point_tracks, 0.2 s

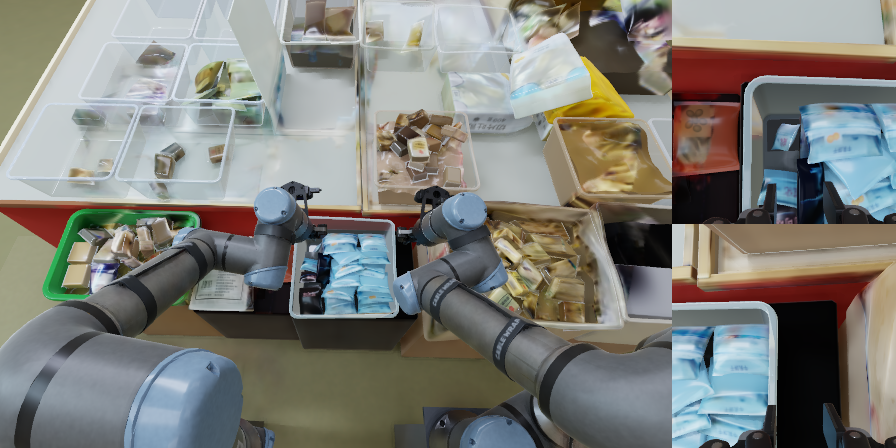R 208 45 1000, -14 23 96, 99 9 12, 35. L -79 36 995, 13 24 96, 99 -4 -12, 36. Camera 999, 1 -48 -88
0: (429.0, 231.2, 0.885)
1: (402.4, 239.7, 0.997)
2: (421.9, 241.4, 1.004)
10: (296.6, 227.4, 0.879)
11: (317.0, 237.0, 0.991)
12: (296.9, 237.8, 0.998)

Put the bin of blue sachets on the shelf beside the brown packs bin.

0: (423.7, 238.5, 0.886)
1: (397.6, 245.9, 0.999)
2: (417.3, 247.7, 1.005)
10: (291.1, 234.6, 0.881)
11: (312.1, 243.3, 0.993)
12: (292.0, 244.1, 1.000)
